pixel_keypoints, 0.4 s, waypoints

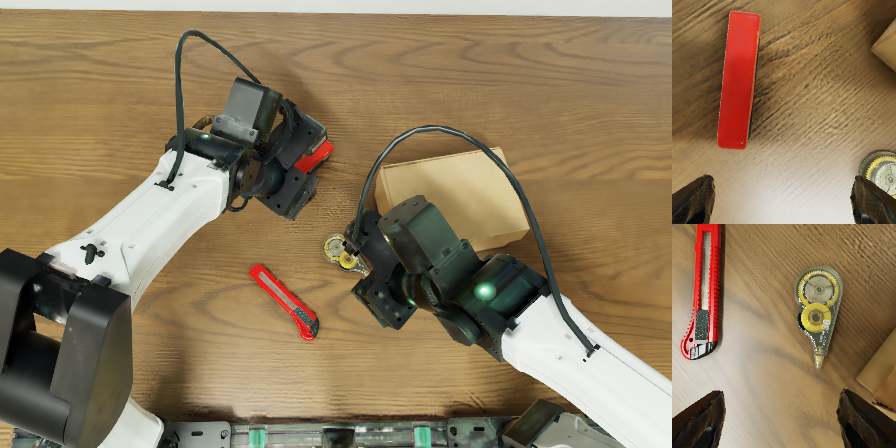R 49 73 678, -42 4 91, 65 -68 33, 54. L -64 -62 751, 33 2 94, 77 57 -29, 65. Camera 786, 3 -33 -94

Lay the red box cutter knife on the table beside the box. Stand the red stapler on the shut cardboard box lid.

R534610457472630468514565469 L413397496474435500433378493
